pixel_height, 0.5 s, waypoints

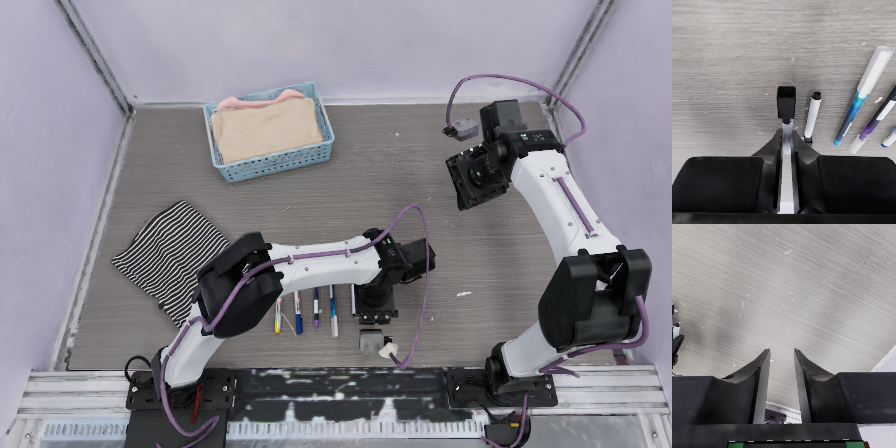R 247 782 491, -18 91 37, 90 0 43, 29. L 51 917 345, -3 100 -4, -100 -4 -3, 8. Camera 949, -2 87 49, 100 2 0

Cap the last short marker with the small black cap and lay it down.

R468200168500500500501 L371291041506502497492
